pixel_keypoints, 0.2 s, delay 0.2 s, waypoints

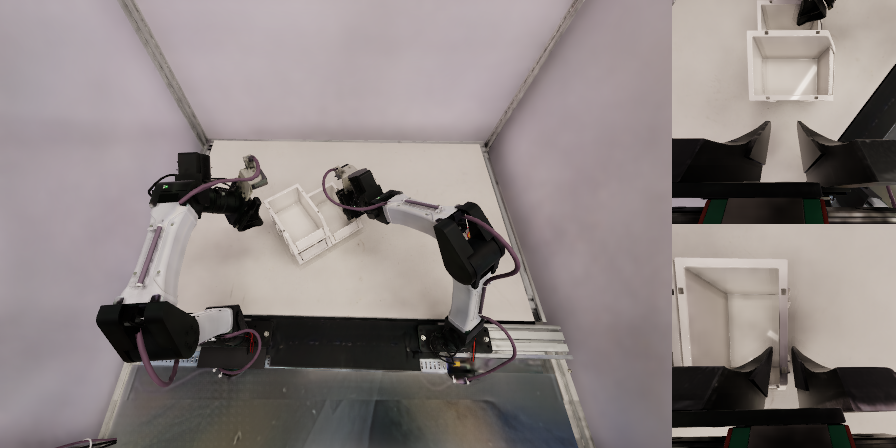R 43 -52 941, -39 -15 91, 83 -49 27, 30. L -214 -25 759, 60 2 80, 55 71 -43, 44. Camera 842, -1 -50 -87

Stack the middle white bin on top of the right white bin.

R530485505509483507519474504 L379483498427501497415473502
